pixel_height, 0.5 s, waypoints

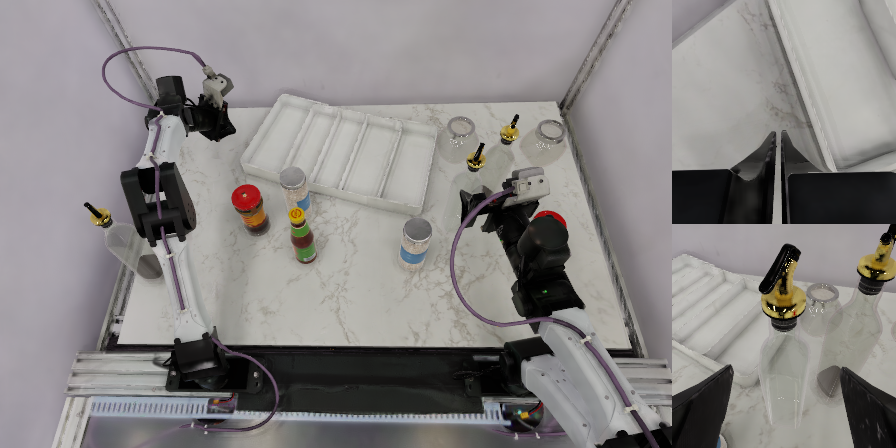R 250 712 476, -19 1 98, 98 0 19, 77. L -319 858 788, 53 58 61, 76 -1 -65, 0. Camera 949, -5 87 50, 100 5 0

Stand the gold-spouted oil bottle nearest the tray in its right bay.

R478176233500500500499
